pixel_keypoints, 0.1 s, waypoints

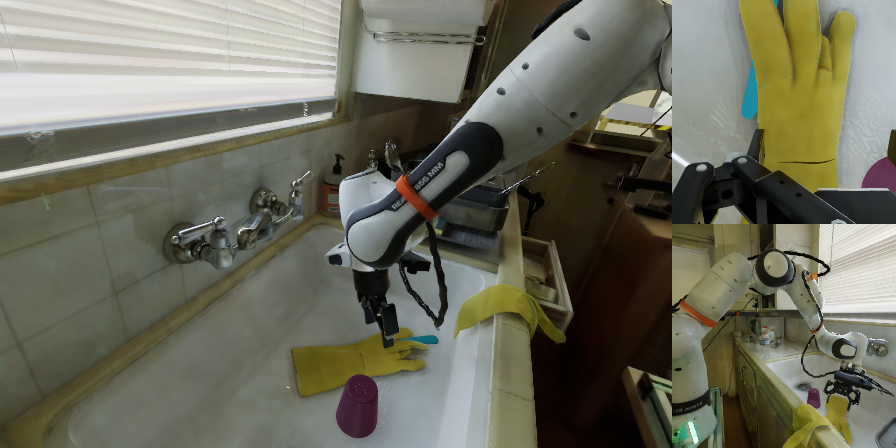R 92 236 694, 15 94 29, 30 24 -92, 88. Camera 401, 9 -90 -43

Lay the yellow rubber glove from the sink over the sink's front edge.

R531611535529662531549705536
